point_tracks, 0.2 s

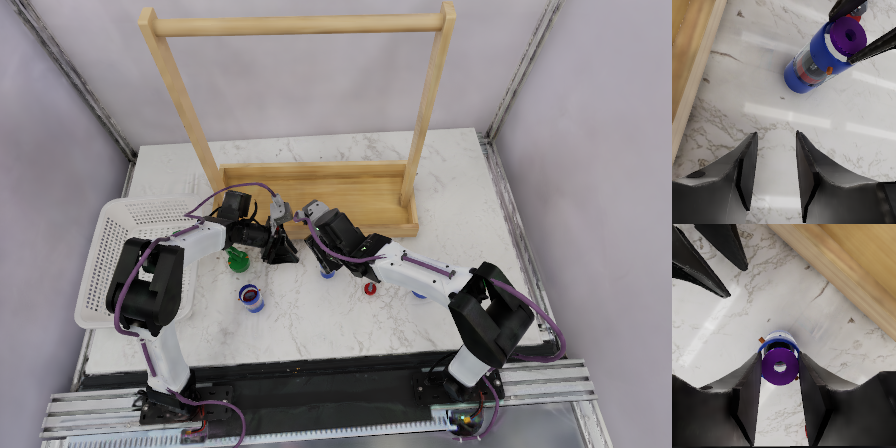R -25 76 957, -44 -6 90, 74 -59 32, 30. L -109 76 1008, 89 19 41, 20 63 -75, 30. Camera 965, -1 -50 -87
0: (348.5, 262.3, 0.849)
1: (318.2, 261.2, 0.949)
2: (333.4, 248.8, 0.965)
10: (248.5, 245.2, 0.959)
11: (295.2, 259.8, 0.989)
12: (292.8, 246.6, 1.027)

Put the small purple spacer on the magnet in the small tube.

0: (347.2, 262.6, 0.850)
1: (321.3, 257.4, 0.954)
2: (327.6, 252.3, 0.961)
10: (248.5, 245.3, 0.959)
11: (295.3, 260.0, 0.989)
12: (292.8, 246.5, 1.027)
